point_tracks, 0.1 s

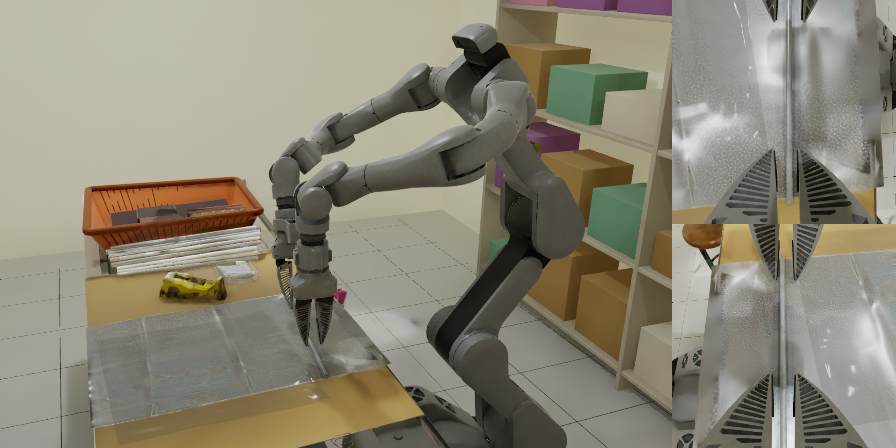R -97 199 1748, 10 99 -6, -97 9 -24, 27. L -52 261 1581, 0 94 34, 96 -9 26, 27. Base. Camera 841, 0 -94 -34
0: (292.9, 255.4, 1.755)
1: (306.7, 301.5, 1.753)
2: (288.6, 303.6, 1.742)
10: (312.8, 290.6, 1.540)
11: (323.2, 336.8, 1.587)
12: (303.1, 339.5, 1.575)
base: (0.000, 0.000, 0.000)

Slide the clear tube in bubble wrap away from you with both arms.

0: (292.8, 256.1, 1.755)
1: (306.9, 302.2, 1.753)
2: (288.2, 304.4, 1.742)
10: (315.8, 294.5, 1.545)
11: (327.0, 340.0, 1.592)
12: (306.8, 343.1, 1.580)
